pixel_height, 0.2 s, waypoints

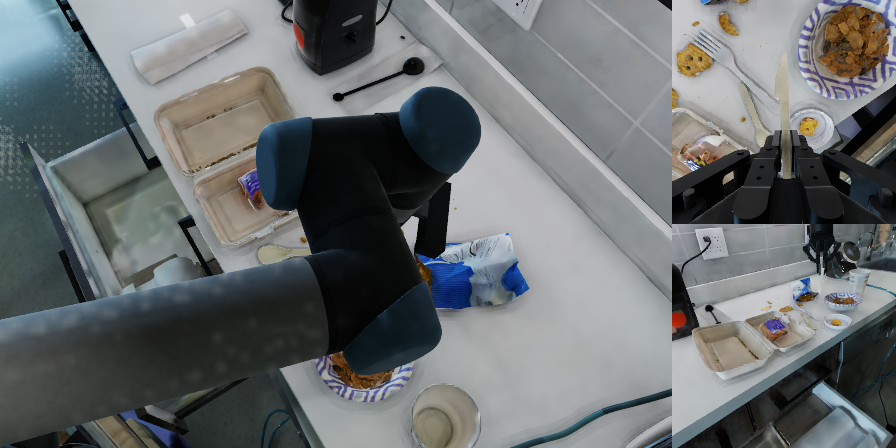R 9 647 297, -30 95 3, -18 -3 -98, 8. Camera 815, 0 89 46, 100 0 0

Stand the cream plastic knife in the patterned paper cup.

R343237206507495531492
